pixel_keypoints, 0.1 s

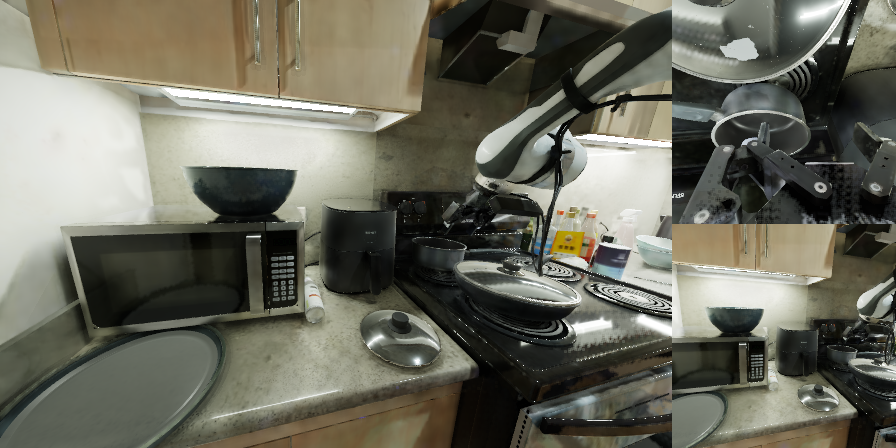R 373 29 658, -20 76 62, -97 -6 -25, 88. Camera 335, 3 -98 -21

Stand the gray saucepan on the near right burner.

R646464556637512543609508547
